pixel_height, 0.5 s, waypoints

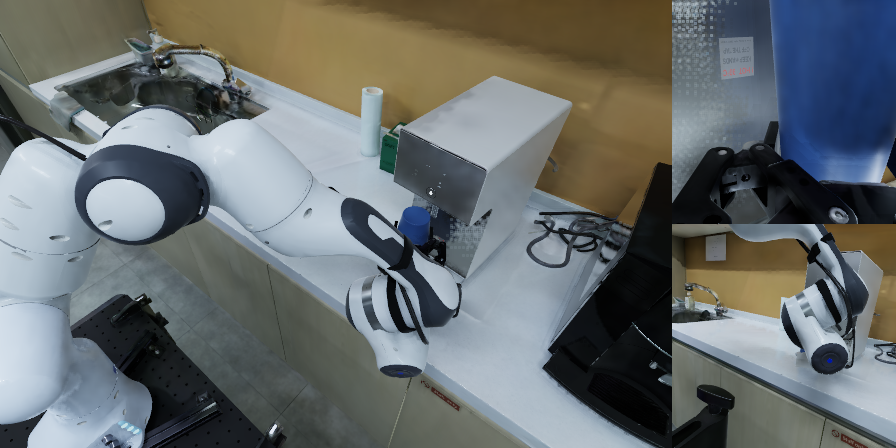R 173 618 604, 21 1 98, -98 -1 21, 71. Camera 751, 0 71 70, 100 0 0

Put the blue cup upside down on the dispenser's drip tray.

R415227134501499499501
